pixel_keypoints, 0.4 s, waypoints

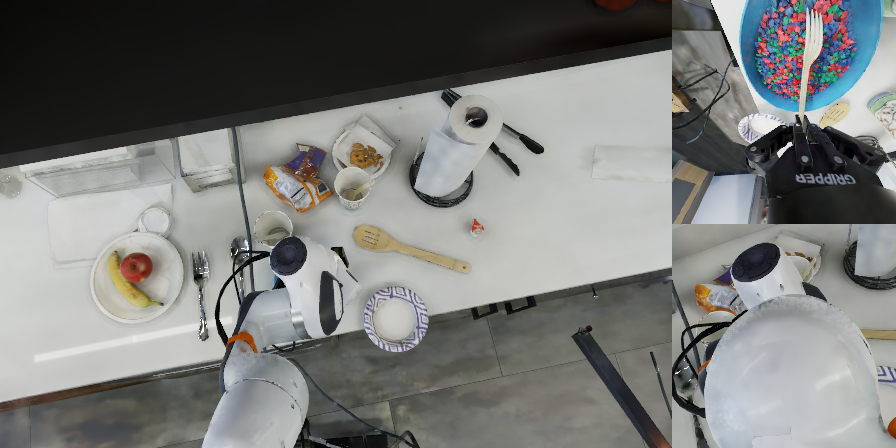R 26 129 1176, 31 22 93, -1 -97 23, 9. Camera 1265, 0 -27 -96

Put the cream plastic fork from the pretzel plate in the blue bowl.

R493580502508595504508582502
